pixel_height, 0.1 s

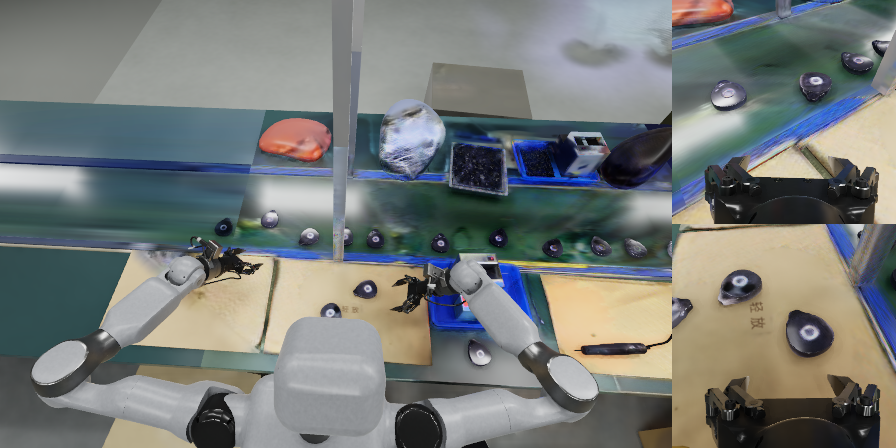R 189 1188 500, -63 77 10, 18 2 98, 87. L -298 1148 636, 45 70 56, 78 -1 -62, 87. Camera 1243, 0 83 56, 100 0 0

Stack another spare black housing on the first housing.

R383285060501482499501 L253257095500500500501
